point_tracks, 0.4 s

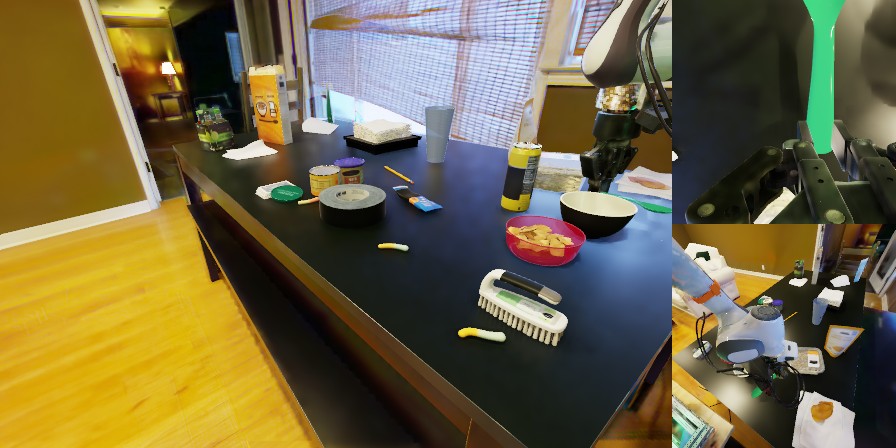R 577 -76 713, 7 90 42, -95 19 -26, 22. Camera 327, -6 -89 -45
0: (615.1, 133.4, 0.662)
1: (605.8, 187.7, 0.719)
2: (591.8, 190.8, 0.708)

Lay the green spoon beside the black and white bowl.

0: (610.3, 142.2, 0.676)
1: (596.1, 195.1, 0.733)
2: (589.5, 196.5, 0.728)
